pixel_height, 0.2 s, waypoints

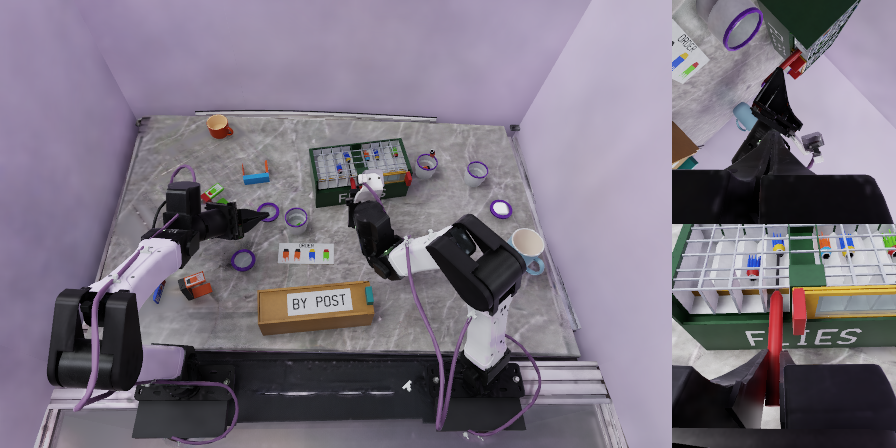R 73 872 583, -15 23 96, 99 1 15, 12. L -149 805 494, 59 55 60, -7 -70 71, 0. Camera 965, 2 86 51, 100 -2 0

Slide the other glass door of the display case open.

R356197093500500500488 L261214161500501500500
